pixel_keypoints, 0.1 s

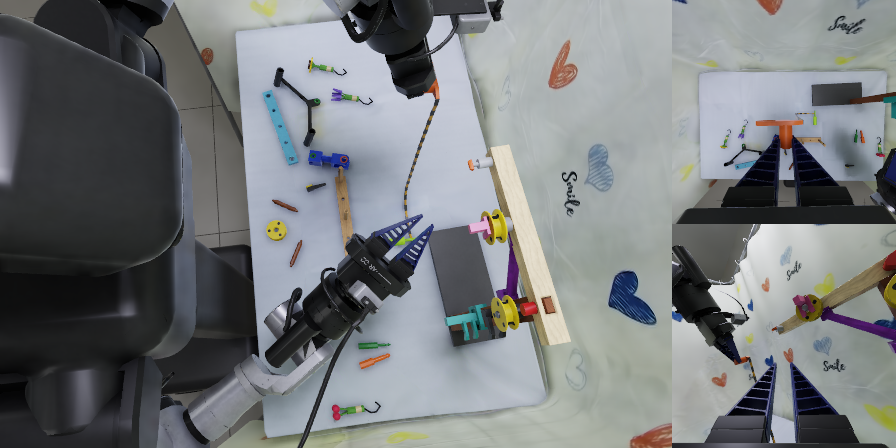R 133 1 646, 66 -67 -33, 74 67 13, 22. L 130 -214 664, 40 19 90, 14 95 -27, 18. Camera 970, 0 -27 -96

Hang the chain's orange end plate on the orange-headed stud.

R532574502575485502596515502 L565214459589293468585274463
